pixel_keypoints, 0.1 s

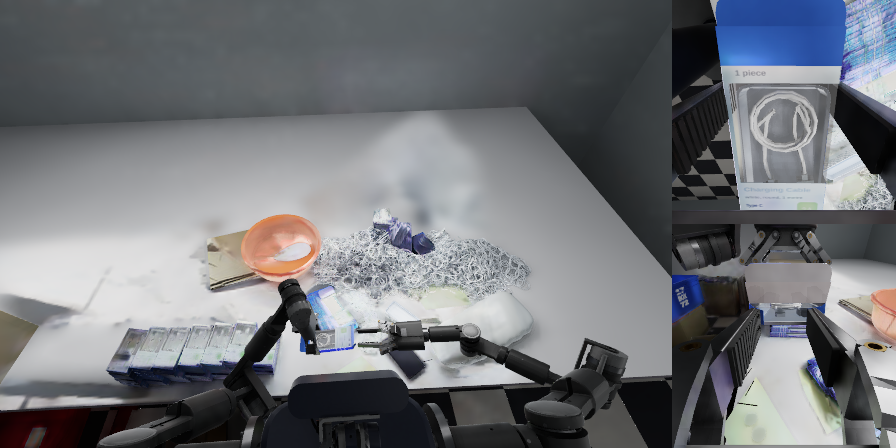R 82 364 1095, -98 10 15, 3 -74 67, 37. L -61 390 1132, 18 67 72, 1 -74 68, 69. Camera 1280, -1 -67 -74

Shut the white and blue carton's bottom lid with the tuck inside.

R564665492526679495526657490 L474649498483657496482692502
